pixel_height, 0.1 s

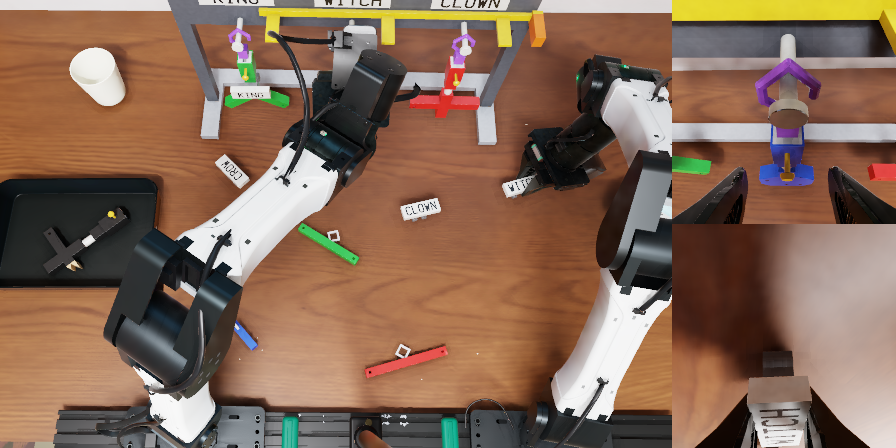R 312 858 378, -34 93 -12, 29 -2 -96, 22. L 21 691 473, 2 53 85, 100 0 -2, 44. Camera 892, 0 94 34, 100 0 0

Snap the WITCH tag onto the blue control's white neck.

R526183036501500500483 L352078200
